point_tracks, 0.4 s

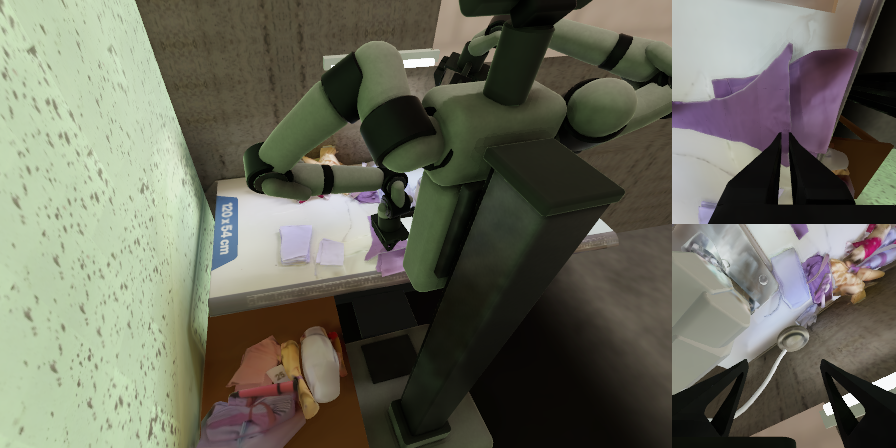R 311 -337 895, -10 50 86, -88 -44 15, 89. L 147 63 946, 9 69 72, 33 66 -68, 8. Camera 741, 0 -71 -70
0: (474.4, 54.0, 0.792)
1: (473.3, 104.3, 0.887)
2: (434.7, 88.5, 0.904)
10: (389.6, 216.1, 0.860)
11: (390.9, 250.1, 0.937)
12: (386.4, 243.0, 0.956)

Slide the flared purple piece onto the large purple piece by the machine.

10: (395.3, 221.5, 0.846)
11: (395.5, 254.6, 0.925)
12: (392.5, 249.3, 0.939)
